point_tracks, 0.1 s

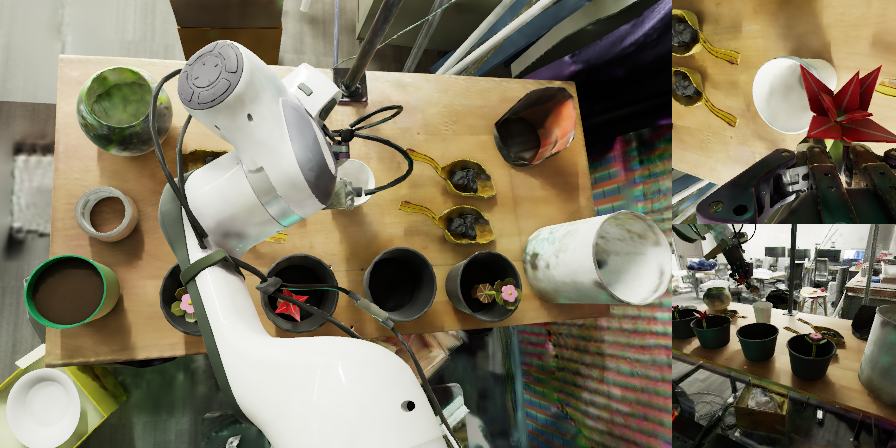R -24 -97 688, 25 11 96, -97 7 25, 8. Camera 842, 21 -16 -97
0: (297.3, 145.7, 0.572)
1: (329.9, 165.7, 0.684)
2: (314.2, 167.4, 0.691)

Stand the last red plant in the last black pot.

0: (311.1, 158.7, 0.561)
1: (342.2, 180.2, 0.672)
2: (331.0, 184.2, 0.677)
